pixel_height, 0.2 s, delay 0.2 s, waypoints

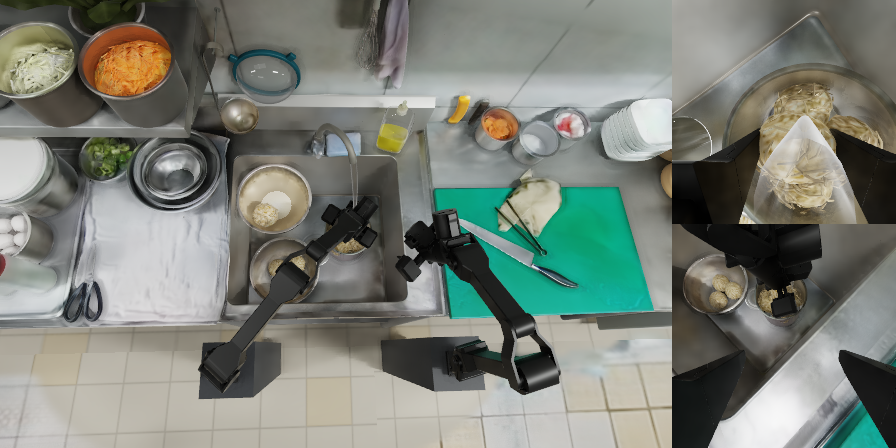R 259 1019 258, -34 89 31, 69 1 73, 86. L 108 1261 392, 5 94 34, 85 14 -50, 61. Camera 1403, 5 95 30, 100 -5 0

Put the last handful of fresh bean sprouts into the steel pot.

R411247384501500500501 L349223173499500500500
